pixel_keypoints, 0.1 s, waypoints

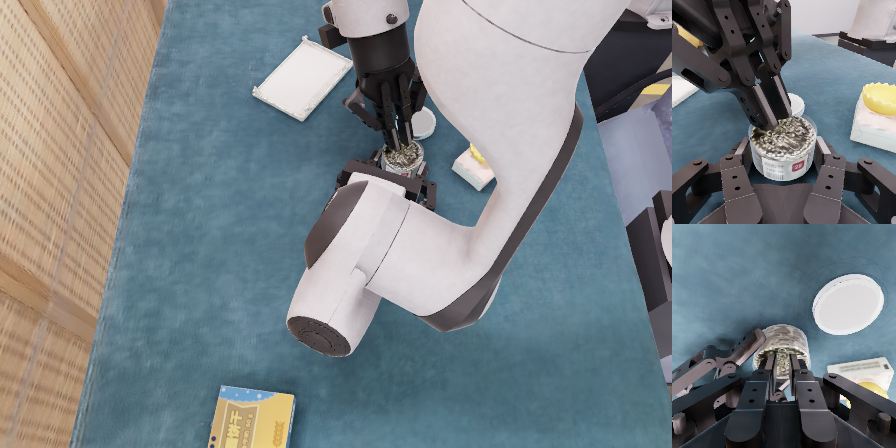R 87 -125 753, 25 78 57, 87 -44 22, 13. L 91 -84 772, 33 -60 73, 93 31 -17, 53. Camera 665, 0 -46 -89

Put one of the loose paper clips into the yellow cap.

R544244499553373501570361499 L541486499574417504552408496
